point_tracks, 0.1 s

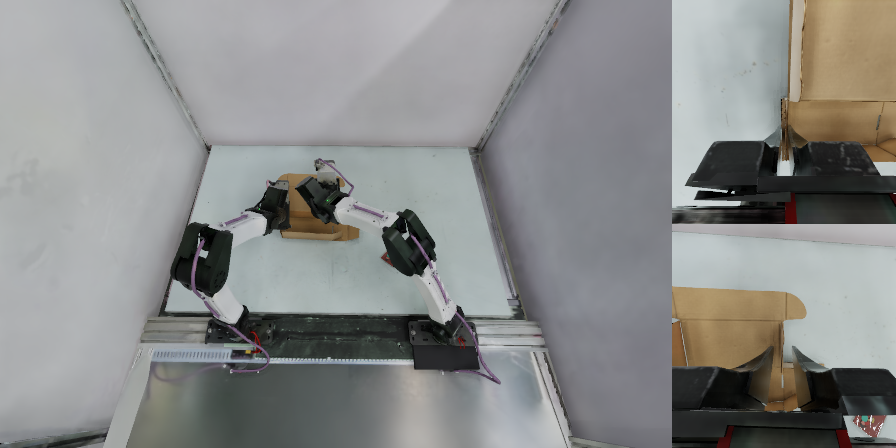R -17 -98 1067, 13 -47 87, 99 0 -15, 31. L -189 -9 1092, 3 -15 99, 100 3 -2, 8. Camera 985, -1 -50 -87
0: (325.6, 210.7, 0.962)
1: (323.9, 195.8, 1.070)
2: (338.3, 195.7, 1.063)
10: (275.5, 226.8, 0.973)
11: (286.9, 221.6, 1.091)
12: (279.1, 221.3, 1.092)

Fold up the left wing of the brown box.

0: (343.0, 198.4, 0.934)
1: (328.2, 182.8, 1.033)
2: (350.0, 184.2, 1.043)
10: (275.5, 226.8, 0.973)
11: (285.9, 221.5, 1.092)
12: (280.1, 221.4, 1.092)
